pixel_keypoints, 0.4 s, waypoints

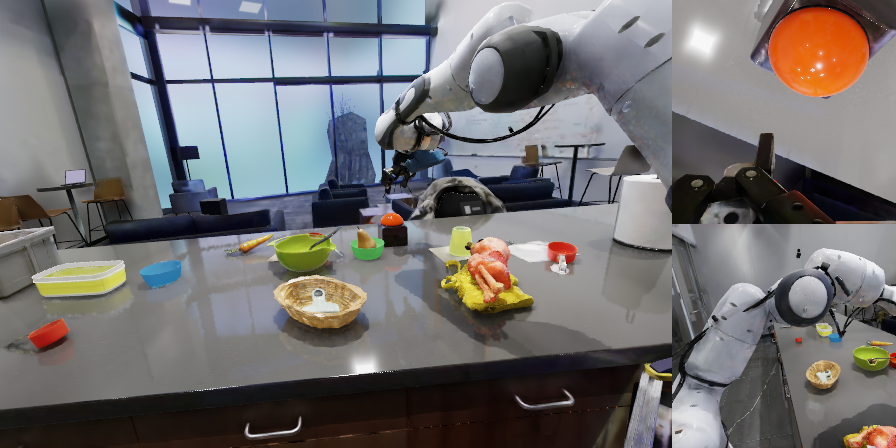R 214 -126 1035, -6 70 71, -85 34 -40, 69. Camera 387, -7 -96 -26

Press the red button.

R567406502570442506549454501
